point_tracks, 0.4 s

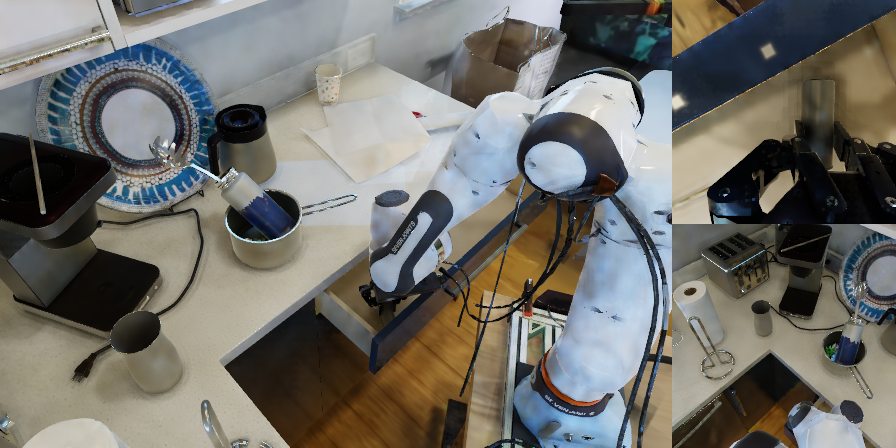R 125 210 1130, 4 77 64, -97 18 -16, 32. Camera 824, 0 -69 -72
0: (387.9, 274.8, 1.052)
1: (396.0, 306.0, 1.134)
2: (376.2, 310.4, 1.125)

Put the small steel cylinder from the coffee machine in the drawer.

0: (388.0, 274.8, 1.053)
1: (398.7, 305.3, 1.135)
2: (373.4, 311.0, 1.124)
